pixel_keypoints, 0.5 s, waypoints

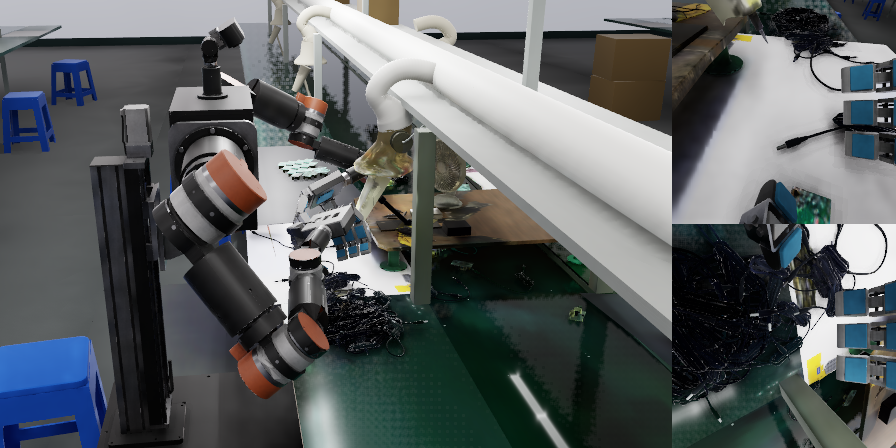R -6 98 1845, 29 89 36, -68 45 -57, 53, tips -101 -59 140, -108 -125 141, -84 -144 139, -57 -160 136. L -22 26 2270, 46 85 -25, -64 12 -76, 65, tips -100 58 140, -114 138 143, -85 152 141, -55 162 136. Camera 838, 0 -94 -34

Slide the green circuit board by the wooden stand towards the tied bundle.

R483495500509547501486571499t501500500i501501500m501501500r500501500 L474463500483515502500510498t500500500i500499500m500499500r500499500
